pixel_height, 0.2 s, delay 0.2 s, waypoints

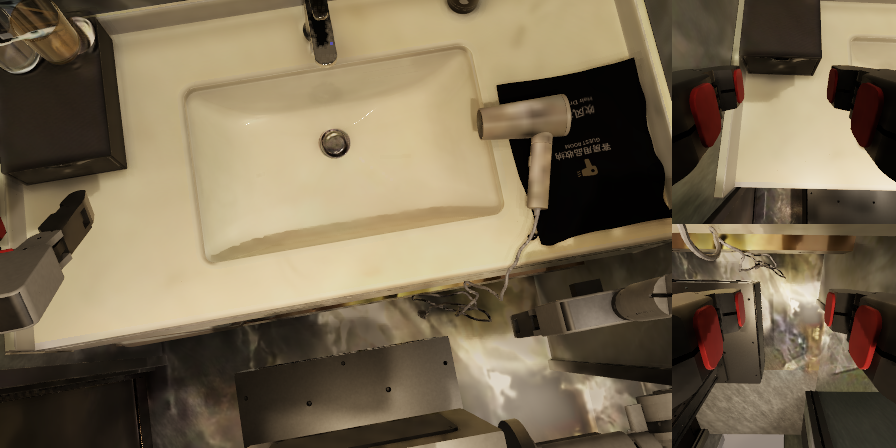R 386 1126 40, 1 100 -3, 98 0 18, 106. L -429 885 179, -9 81 57, 99 0 16, 106. Camera 1536, 0 98 18, 100 0 0

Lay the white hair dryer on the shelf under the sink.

R569317494499501500500 L036215650
